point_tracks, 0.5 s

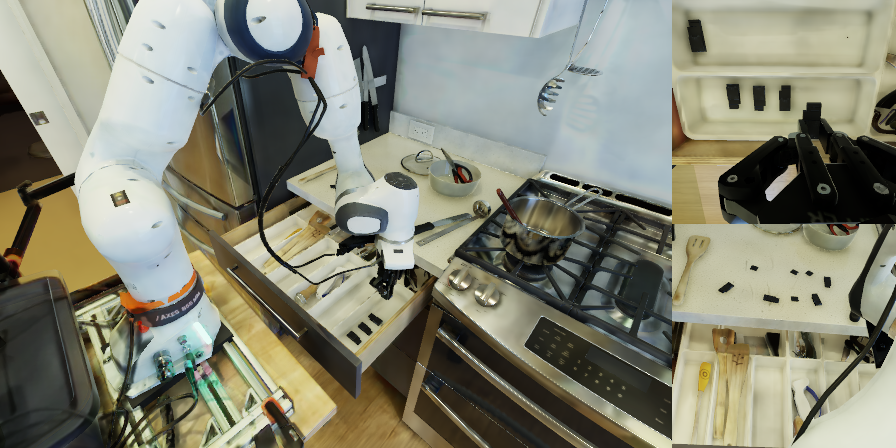R 136 182 878, 1 79 61, 70 -44 56, 18. Camera 638, -1 -79 -62
0: (391.0, 259.5, 0.805)
1: (382.6, 296.3, 0.867)
2: (391.3, 288.4, 0.888)

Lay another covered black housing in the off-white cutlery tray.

0: (390.7, 279.0, 0.864)
1: (384.6, 309.9, 0.932)
2: (388.9, 305.8, 0.944)
